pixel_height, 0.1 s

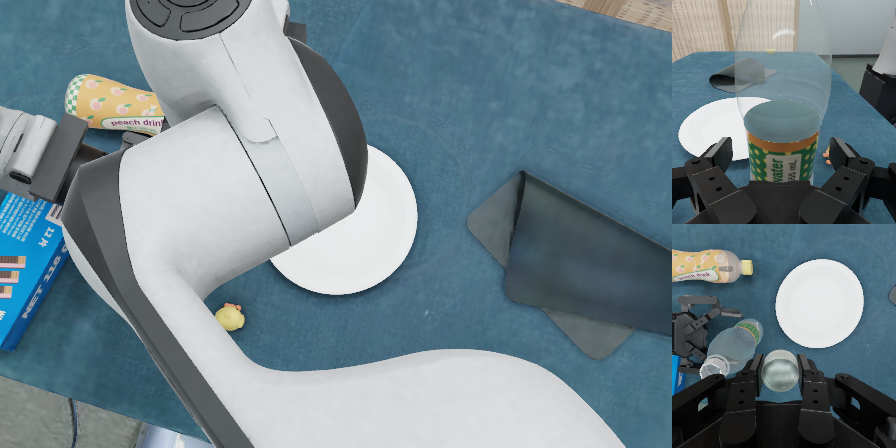R -84 717 218, -2 100 -1, 98 2 -18, 29. L -177 899 214, 90 29 -32, -33 -1 -94, 85. Camera 992, 0 97 23, 100 0 0

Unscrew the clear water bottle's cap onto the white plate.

R284178263501515498471 L165211103503498511501
